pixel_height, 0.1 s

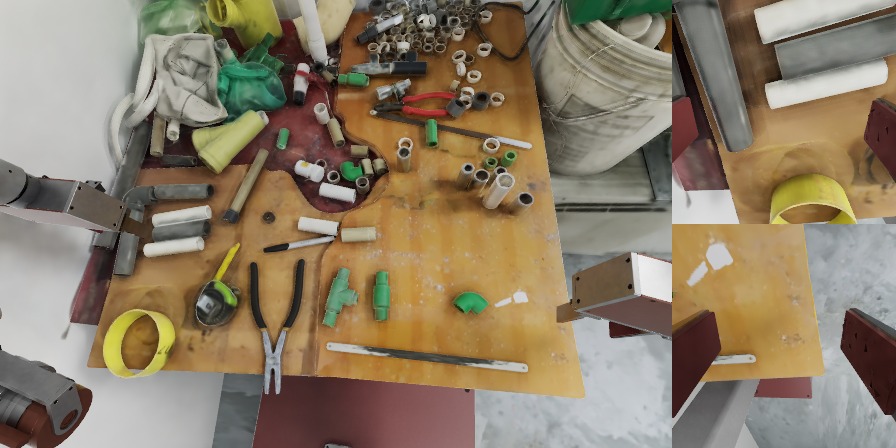R 270 510 33, -19 98 -7, 95 16 -28, 63. L -451 483 193, 2 100 3, 99 -1 -16, 84. Camera 589, -14 93 35, 99 15 0

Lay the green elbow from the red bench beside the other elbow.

R630333083501501497501 L119228106
